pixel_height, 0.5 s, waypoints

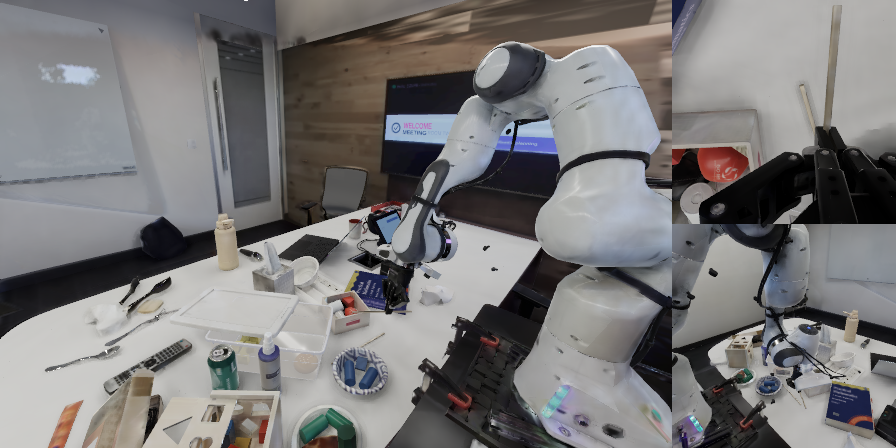R 186 549 719, -18 98 -6, 31 0 -95, 4. Camera 654, 1 34 94, 100 -3 0

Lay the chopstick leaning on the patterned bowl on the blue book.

R388278096499556481496
